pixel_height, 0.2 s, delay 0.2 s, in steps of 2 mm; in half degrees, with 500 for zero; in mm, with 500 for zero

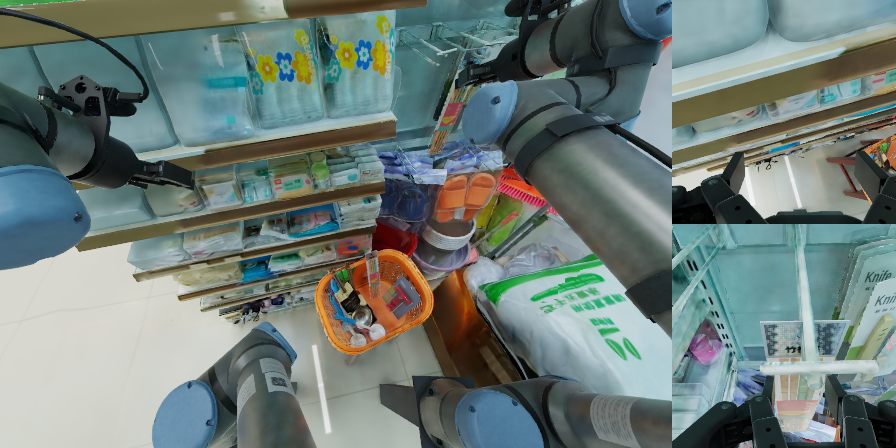R 311 259 578, -17 62 77, 97 0 22, 43. L -332 331 319, 1 88 48, 100 1 -4, 87. Camera 1602, 0 83 56, 100 1 0

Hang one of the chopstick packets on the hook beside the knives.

R466081671500500500460 L170185635500500500501
